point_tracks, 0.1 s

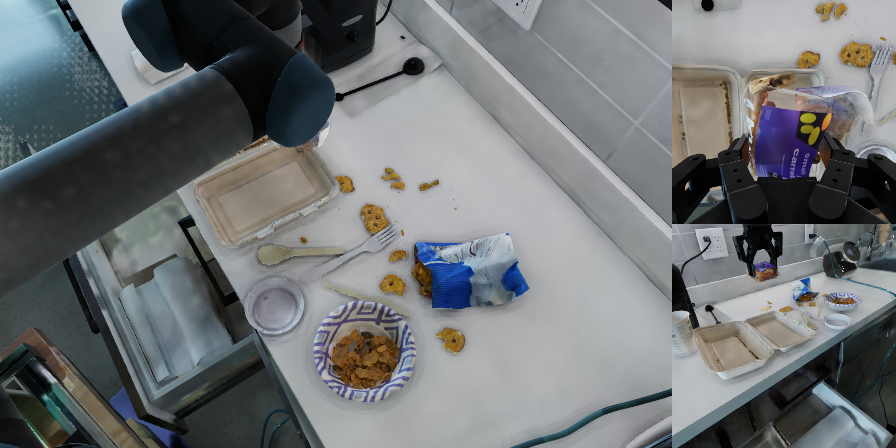R -79 -160 774, 0 46 89, 51 77 -39, 60. Camera 815, 0 -46 -89
0: (274.5, 55.8, 0.667)
1: (270.3, 98.1, 0.789)
2: (295.4, 134.9, 0.758)

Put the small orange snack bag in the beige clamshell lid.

0: (274.1, 62.5, 0.678)
1: (274.5, 109.7, 0.795)
2: (290.0, 132.6, 0.775)
